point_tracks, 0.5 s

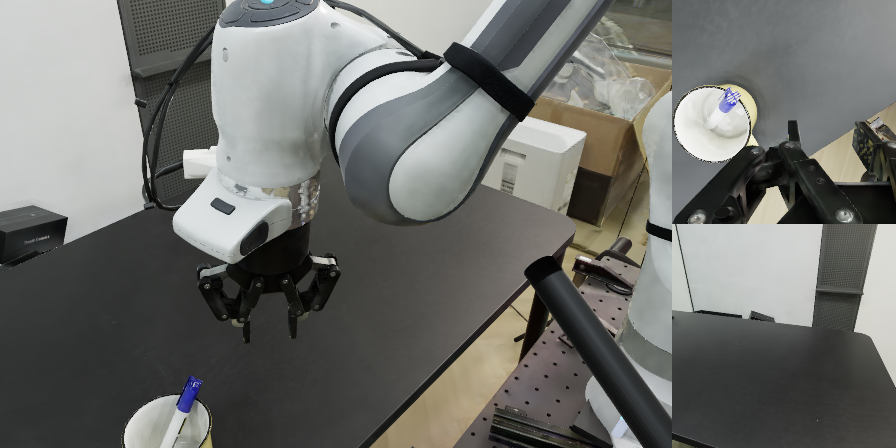R -72 111 624, -8 76 64, 98 -7 20, 45. Camera 624, 0 -84 -54
0: (270.1, 245.3, 0.546)
1: (239.0, 330.9, 0.617)
2: (299.4, 324.4, 0.630)

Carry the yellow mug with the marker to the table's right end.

0: (203.8, 331.3, 0.505)
1: (179.0, 426.3, 0.563)
2: (234.8, 390.0, 0.601)
